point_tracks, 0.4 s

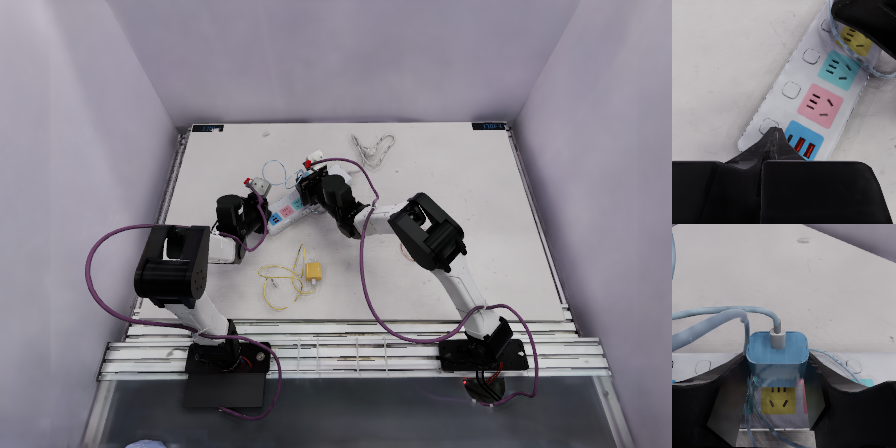R -92 -122 1079, -60 -59 54, 79 -53 30, 43. L -196 -33 1070, 35 -50 79, 93 31 -21, 0. Camera 946, -2 -51 -86
0: (328.6, 205.1, 1.014)
1: (295.4, 187.4, 1.070)
2: (313.1, 176.6, 1.089)
10: (245.7, 234.2, 0.975)
11: (271.2, 213.5, 1.068)
12: (265.0, 211.4, 1.072)

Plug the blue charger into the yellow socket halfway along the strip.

0: (329.2, 208.8, 1.027)
1: (302.6, 188.2, 1.092)
2: (308.1, 184.8, 1.098)
10: (246.6, 240.6, 0.982)
11: (271.8, 222.9, 1.081)
12: (265.7, 220.9, 1.085)
